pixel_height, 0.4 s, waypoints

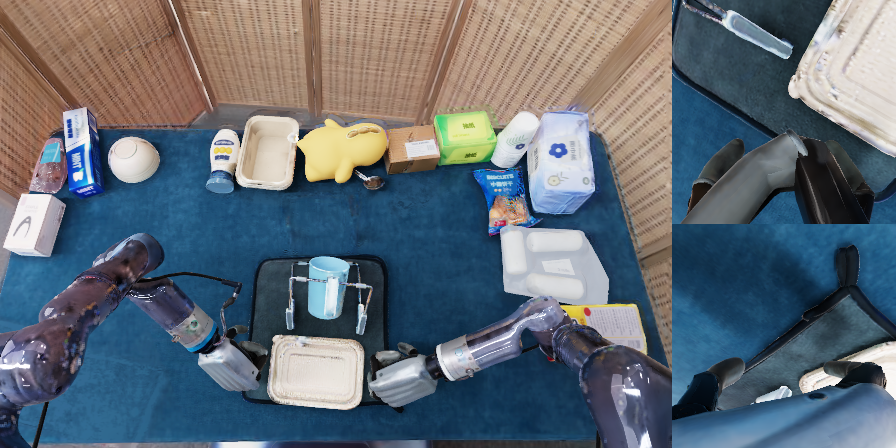R 103 822 49, -14 90 41, -74 18 -64, 68, tips 1 82 133, -4 140 146, -20 74 102, -28 69 77, -43 71 65. L -157 816 73, 5 92 40, 41 34 -84, 64, tips 4 82 131, 18 140 144, 28 80 100, 37 74 77, 49 74 66. Camera 864, 1 93 38, 100 -1 0

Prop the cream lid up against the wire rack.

R386362037500500500499t500500500 L252349042500500500506t500500500i500500500
